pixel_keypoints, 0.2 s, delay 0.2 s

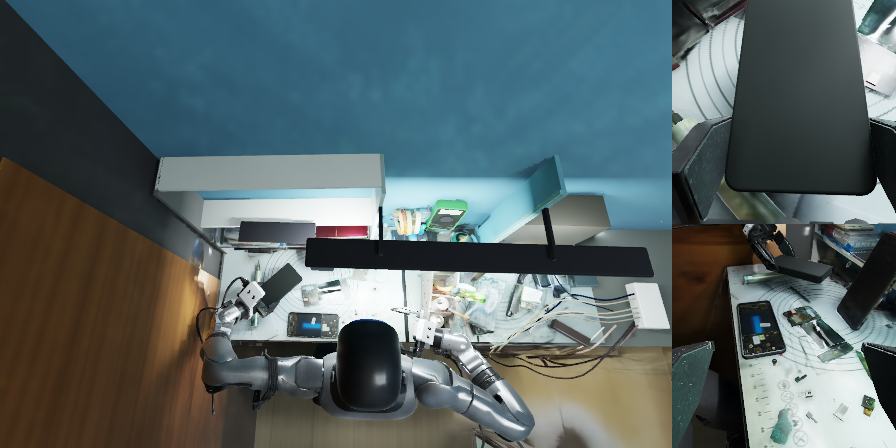R 146 271 904, -94 -16 31, 27 -91 33, 81. L -201 210 1031, 58 -26 77, 68 68 -28, 71. Camera 1105, -2 -35 -94

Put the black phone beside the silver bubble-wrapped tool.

R602671498551685495560622497 L393644494425609511404596496
